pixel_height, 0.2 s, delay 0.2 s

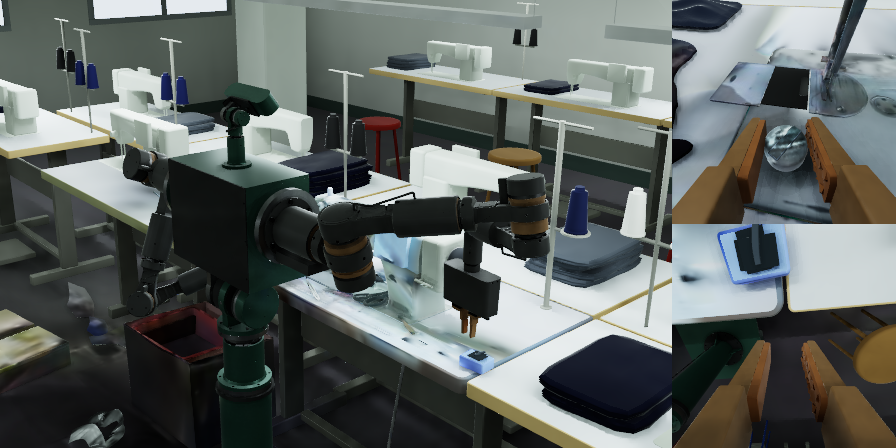R 301 852 1713, 0 100 1, 57 0 -82, 17. L -99 960 2383, 57 47 68, 76 0 -64, 21. Camera 982, 0 33 94, 100 0 0

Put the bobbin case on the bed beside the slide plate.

R469330130500500500499 L304264019500501500495
